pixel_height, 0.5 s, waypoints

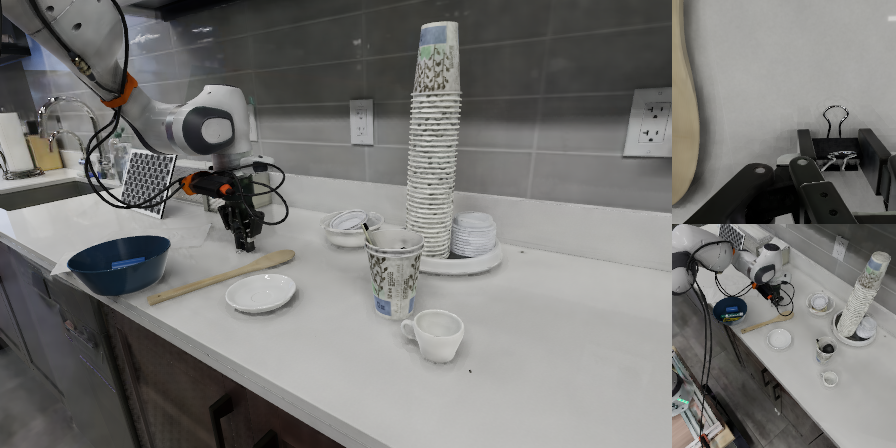R -228 318 804, 0 100 1, -78 -1 62, 32. Camera 332, -2 33 95, 100 5 0

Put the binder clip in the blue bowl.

R198220101499501500468
